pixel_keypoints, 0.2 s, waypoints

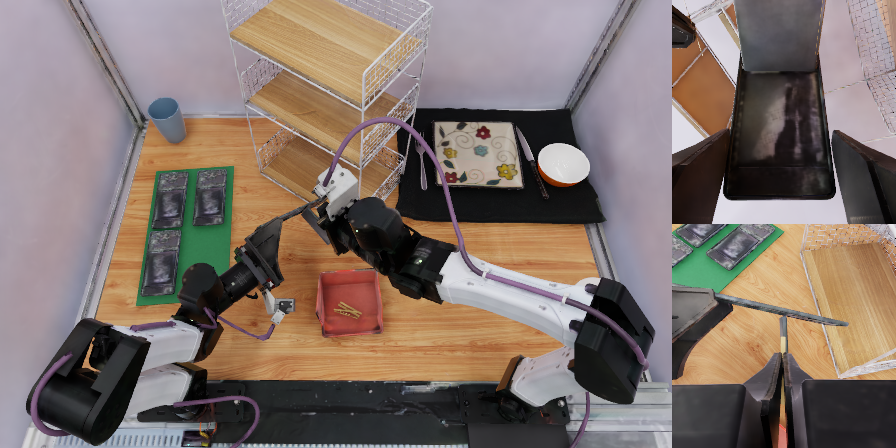R -22 -11 856, -61 -45 66, 75 -61 27, 2. L -116 13 908, 74 -57 35, -28 20 94, 75. Camera 971, -2 -51 -86

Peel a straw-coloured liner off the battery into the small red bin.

R538546498490505501496497499 L388565501437514480442506522
